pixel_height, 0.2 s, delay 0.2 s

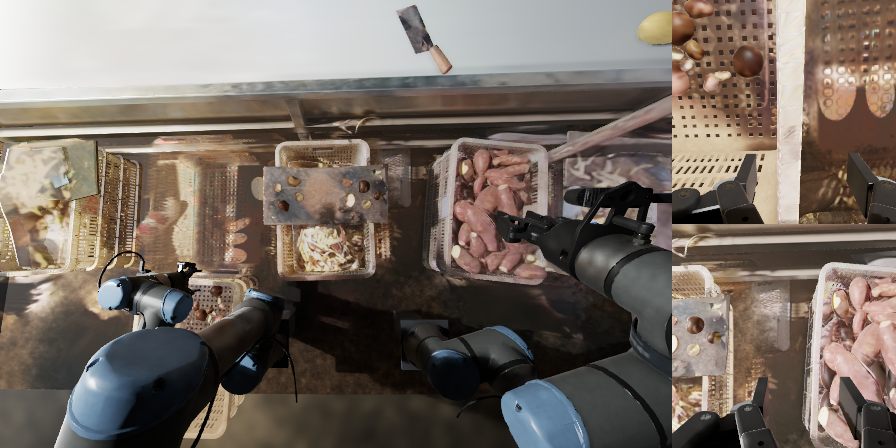R 335 481 71, 0 89 46, 100 1 0, 50. L -529 892 -96, 5 100 0, 4 0 100, 63. Camera 1171, -3 99 12, 100 3 0

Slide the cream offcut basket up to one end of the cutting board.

R516217690500500500501 L206282248500501505499
